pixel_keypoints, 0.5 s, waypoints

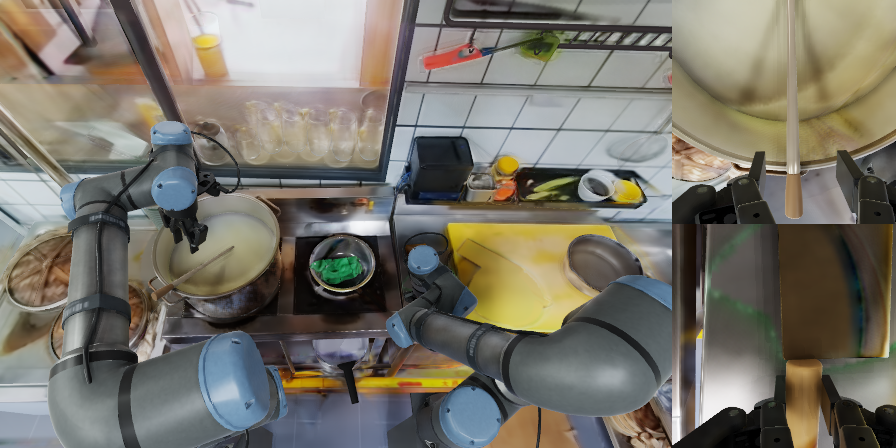R 291 248 1133, 24 52 82, 96 -25 -12, 25. L -382 52 903, -17 75 64, 85 43 -29, 50. Camera 1091, 1 -57 -82

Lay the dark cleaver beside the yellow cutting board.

R589595503579620505601613502 L346475500361538501343522499
